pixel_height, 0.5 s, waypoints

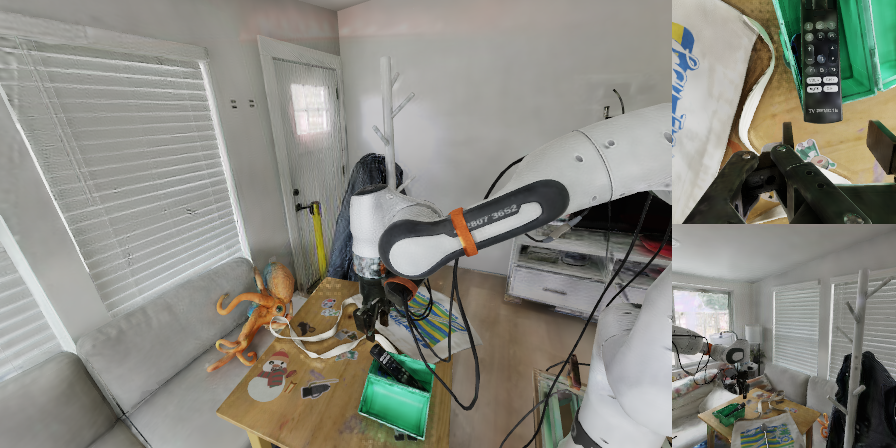R 56 469 504, 1 100 0, -65 0 -76, 58. Camera 604, -3 35 93, 100 9 0

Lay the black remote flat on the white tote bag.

R377348078500503501501
